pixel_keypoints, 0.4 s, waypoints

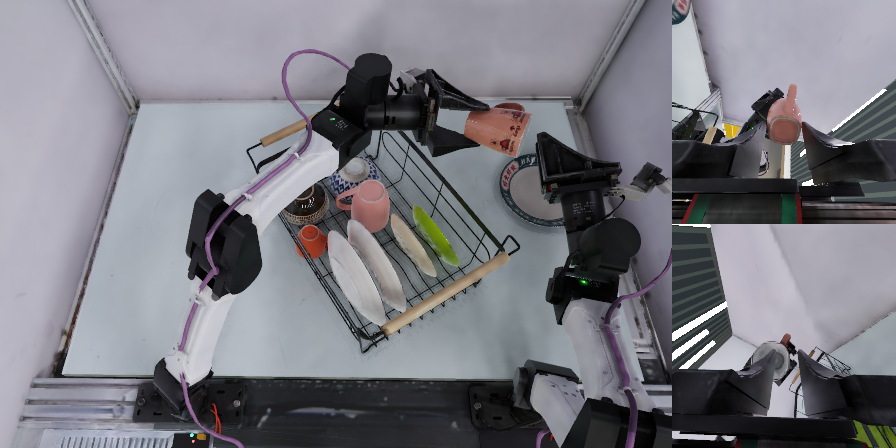R 330 -126 778, -6 -98 19, 31 16 93, 34. L 221 -161 793, 100 -2 9, 4 -77 -64, 56. Camera 958, -2 -51 -86

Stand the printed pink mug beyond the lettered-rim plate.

R721492502711372502708390507 L565348496641332511637362479
